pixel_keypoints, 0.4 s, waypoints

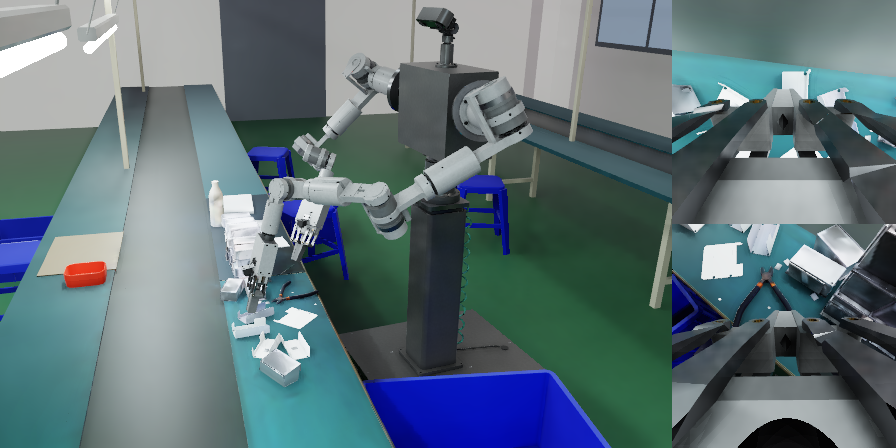R -130 108 2093, -33 93 -16, -81 -19 55, 0. L -235 231 1769, -24 94 25, -35 -32 88, 0. Camera 915, 0 -94 -34

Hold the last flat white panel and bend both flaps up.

R473498500 L443573534439628536443631538
